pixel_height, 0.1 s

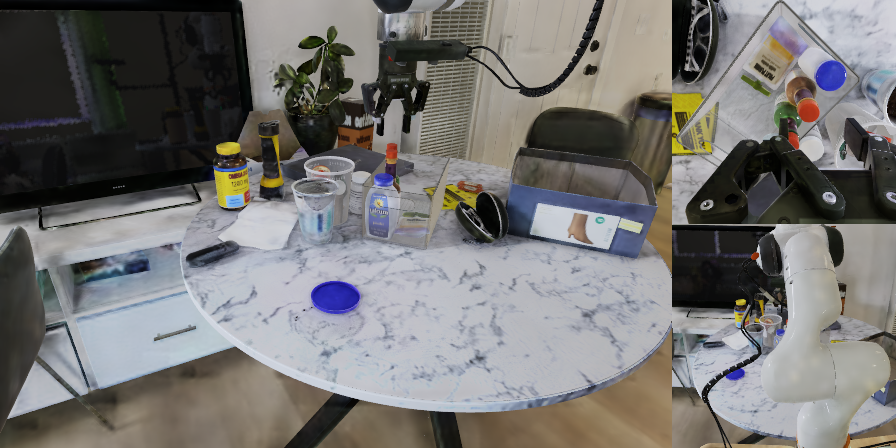R 121 228 866, 0 100 0, -94 0 -33, 56. Camera 460, 0 46 89, 100 -1 0

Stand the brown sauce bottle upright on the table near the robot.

R393130230500500500501
